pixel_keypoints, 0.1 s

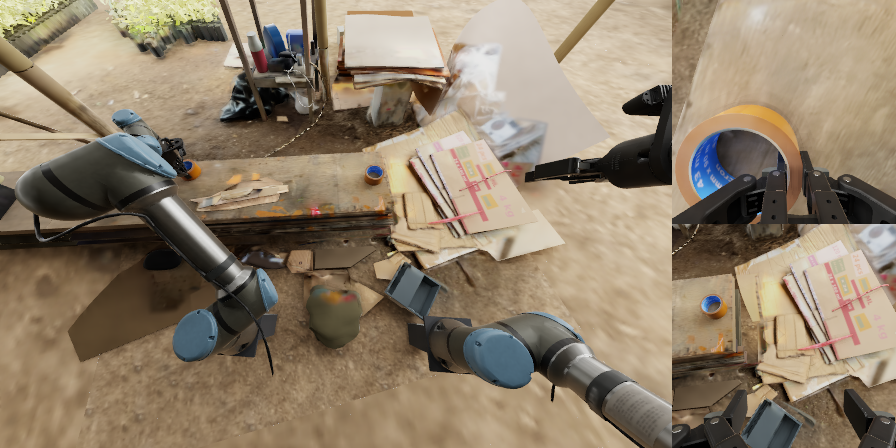R 462 -99 410, 5 -5 100, 100 5 -4, 88. L -745 -245 946, 2 42 91, 44 81 -39, 15. Camera 770, -2 -42 -91

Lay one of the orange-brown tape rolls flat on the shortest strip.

L333401499353429502352425496
